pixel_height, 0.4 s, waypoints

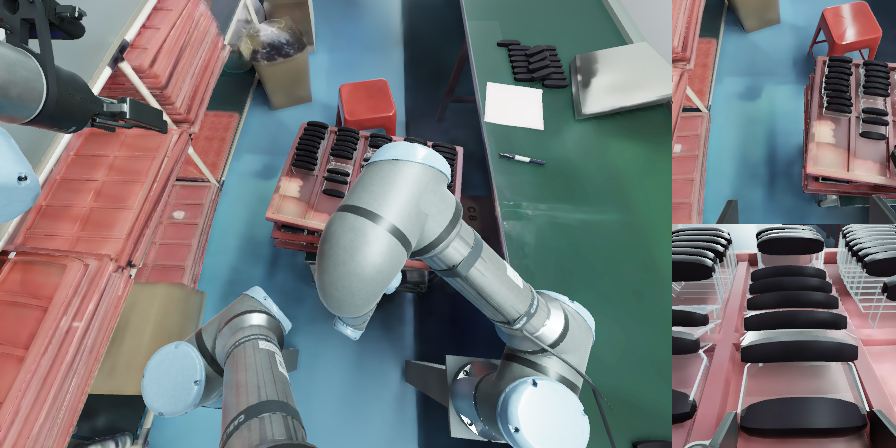R 60 859 450, 23 55 80, 96 0 -28, 87. L -336 339 329, 4 88 48, 100 1 -9, 87. Camera 1010, -5 91 40, 100 5 0

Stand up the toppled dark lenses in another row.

R368199150503500500474 L140127671500500500501
